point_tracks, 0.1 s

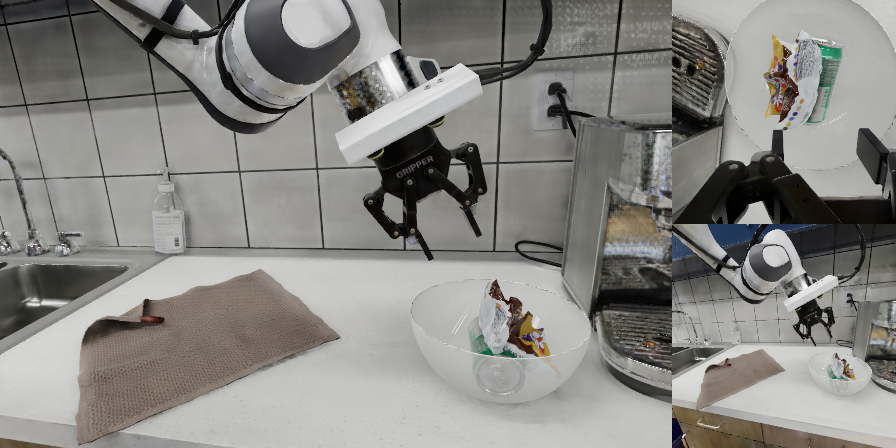R 136 20 491, 48 85 21, -88 46 14, 57. Camera 333, -6 -96 -26
0: (405.5, 151.0, 0.466)
1: (480.7, 225.5, 0.485)
2: (421.3, 255.1, 0.496)

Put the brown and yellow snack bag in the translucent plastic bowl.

done
